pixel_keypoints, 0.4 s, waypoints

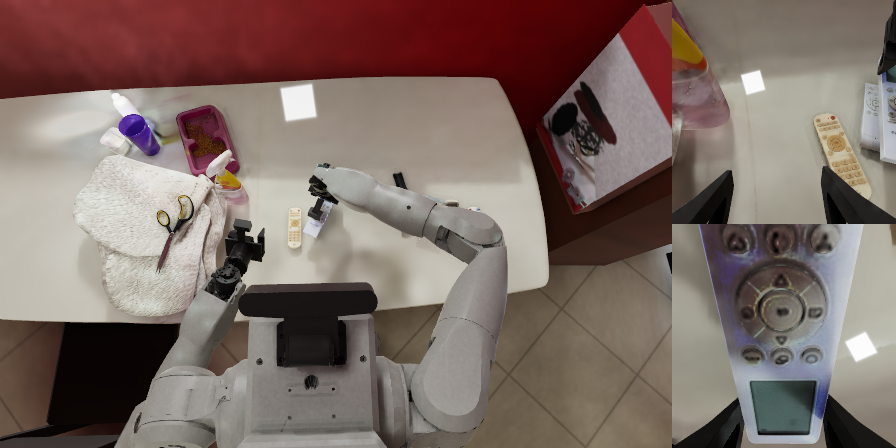R -21 -98 1325, 7 15 99, -91 -40 13, 48. L -243 19 1178, 15 -61 77, 98 18 -5, 55. Camera 1302, 1 -31 -95

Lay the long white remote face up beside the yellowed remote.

R472447496479462499473459494 L385553474417516473389504475
